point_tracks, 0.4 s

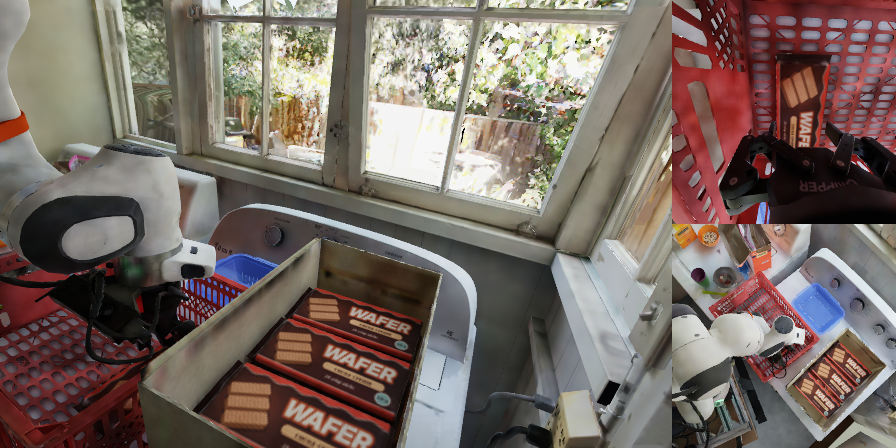R -285 223 540, -11 91 39, -87 -28 41, 88. Camera 482, 11 -92 -38
0: (154.8, 299.5, 0.494)
1: (184.3, 375.4, 0.518)
2: (141.4, 345.8, 0.562)

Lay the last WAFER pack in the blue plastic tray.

0: (156.0, 298.1, 0.498)
1: (185.4, 373.9, 0.521)
2: (142.9, 344.5, 0.567)
